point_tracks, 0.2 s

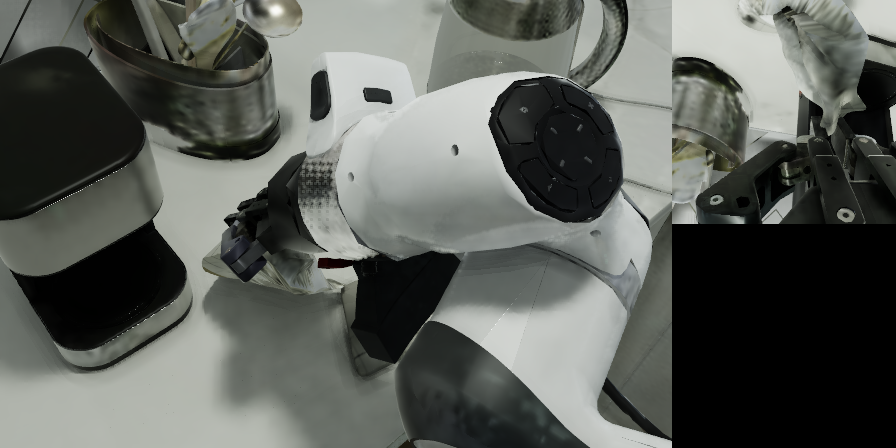R -77 -5 621, -52 8 85, -58 69 -42, 9. Camera 661, 0 -61 -79
0: (316.0, 203.4, 0.518)
1: (256.2, 206.6, 0.627)
2: (234.7, 230.1, 0.614)

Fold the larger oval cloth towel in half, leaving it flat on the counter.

0: (317.4, 197.8, 0.519)
1: (257.6, 202.1, 0.626)
2: (242.0, 218.0, 0.618)
